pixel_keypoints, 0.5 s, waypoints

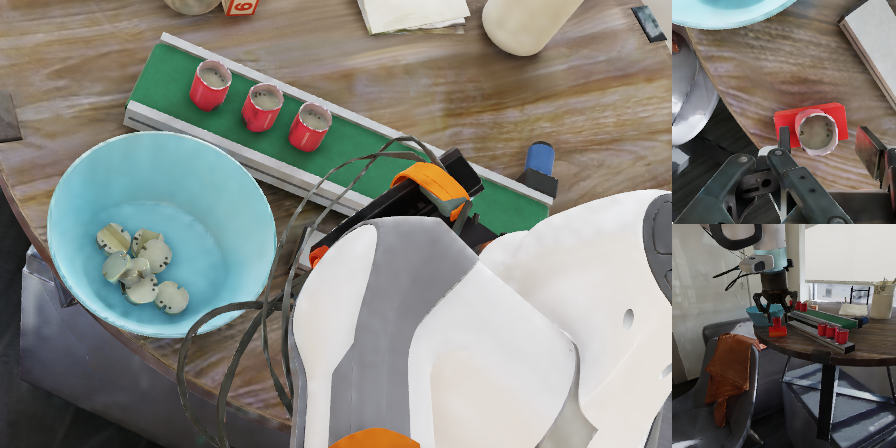R 20 100 724, -45 23 87, 74 -46 50, 54. Camera 711, 31 -43 -85

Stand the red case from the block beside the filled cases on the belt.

R599660496484723497546652495
